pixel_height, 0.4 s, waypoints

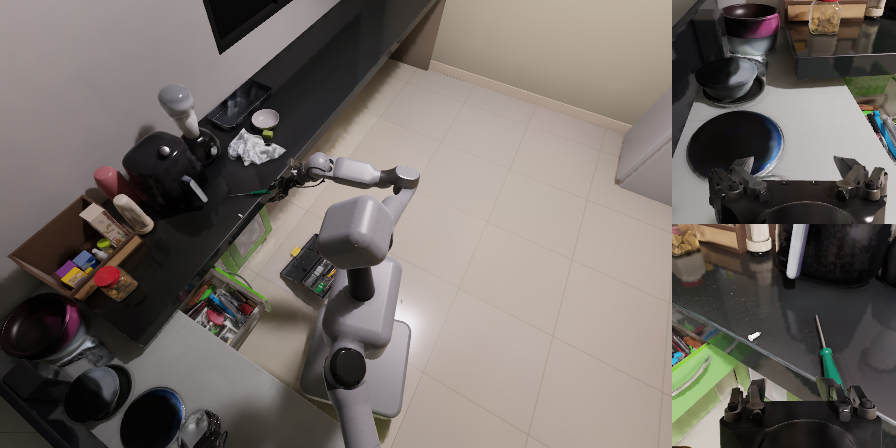R -303 1203 887, -79 60 -9, -11 0 99, 55. L -435 1197 18, -64 58 50, 60 -3 80, 88. Camera 1253, 0 85 53, 100 0 0

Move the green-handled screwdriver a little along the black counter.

R265187046502496484489
